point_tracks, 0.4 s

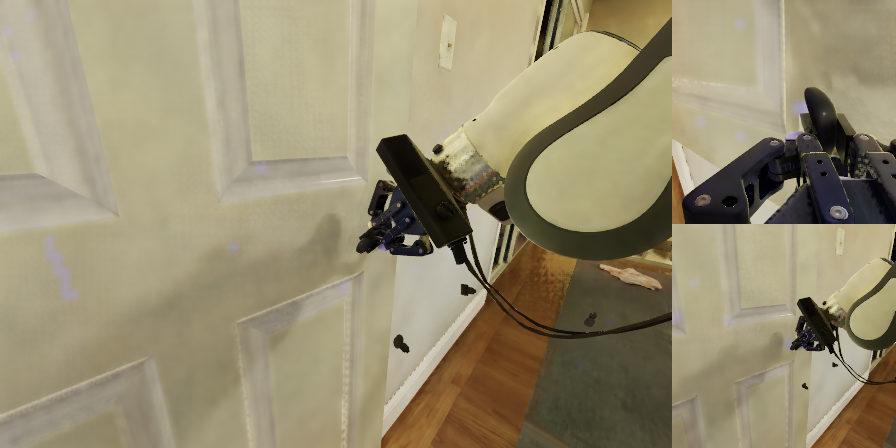R 59 29 467, -55 53 64, -43 -84 33, 20. Camera 314, 0 -95 -31
0: (425.7, 199.4, 0.390)
1: (377.0, 251.8, 0.461)
2: (365.9, 231.3, 0.474)

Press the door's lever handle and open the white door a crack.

0: (425.7, 199.4, 0.390)
1: (382.8, 262.6, 0.454)
2: (360.5, 221.4, 0.481)
